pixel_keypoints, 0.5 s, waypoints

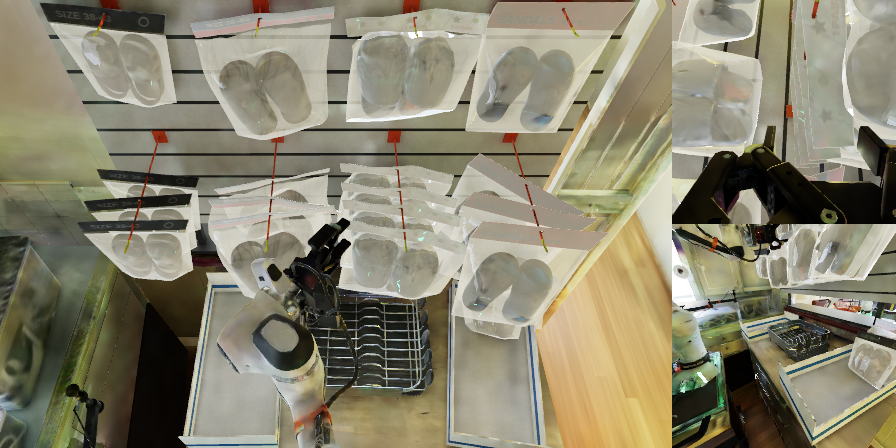R 21 18 1038, 63 -64 44, 4 59 80, 66. Camera 1504, 0 -59 -80

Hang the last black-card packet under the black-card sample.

R465593488504513485505551490
